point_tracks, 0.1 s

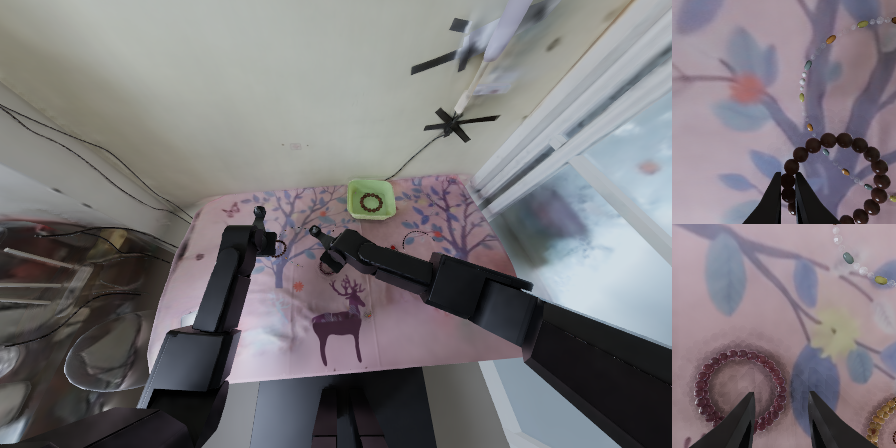R -8 108 609, -21 34 92, 61 -69 39, 31. L -218 77 598, -1 27 96, 100 0 0, 8. Base. Camera 612, 0 -50 -87
0: (342.4, 249.7, 0.499)
1: (328.7, 263.6, 0.599)
2: (338.3, 251.6, 0.619)
10: (251.5, 241.5, 0.482)
11: (272.0, 248.2, 0.598)
12: (263.2, 248.2, 0.598)
base: (0.000, 0.000, 0.000)

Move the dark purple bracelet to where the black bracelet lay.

0: (342.0, 250.9, 0.499)
1: (328.1, 264.9, 0.598)
2: (337.9, 252.7, 0.619)
10: (251.6, 241.5, 0.482)
11: (270.9, 248.3, 0.598)
12: (264.6, 248.2, 0.598)
